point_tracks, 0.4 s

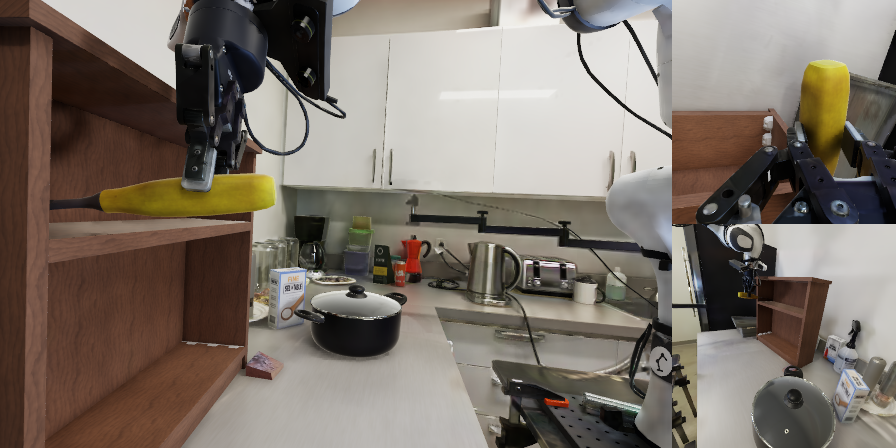R -113 -33 279, -5 97 -23, 5 -23 -97, 34. Camera 354, 5 -100 -4
0: (223.1, 66.1, 0.307)
1: (214.9, 195.5, 0.306)
2: (192.9, 173.4, 0.253)

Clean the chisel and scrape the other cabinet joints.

0: (214.8, 82.3, 0.310)
1: (203.8, 205.6, 0.292)
2: (195.6, 198.7, 0.272)
